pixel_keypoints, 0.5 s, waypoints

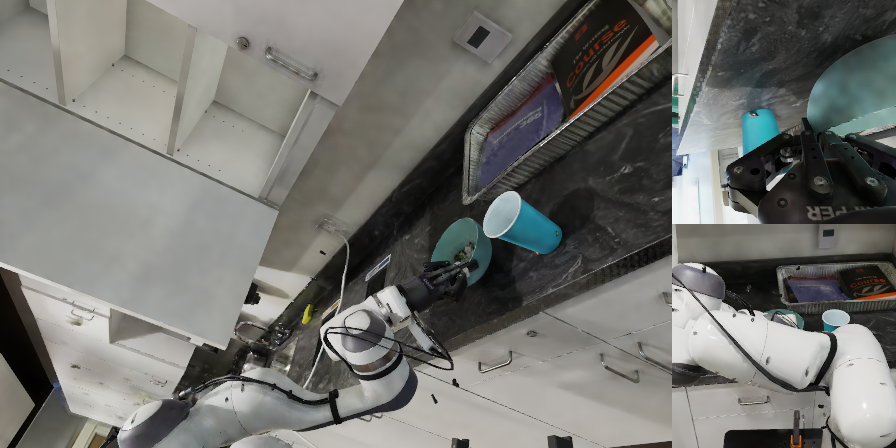R 285 87 853, 88 -46 8, -28 -39 88, 6. Camera 541, -88 -42 -21

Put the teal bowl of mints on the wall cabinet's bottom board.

R492545447543504474539501468
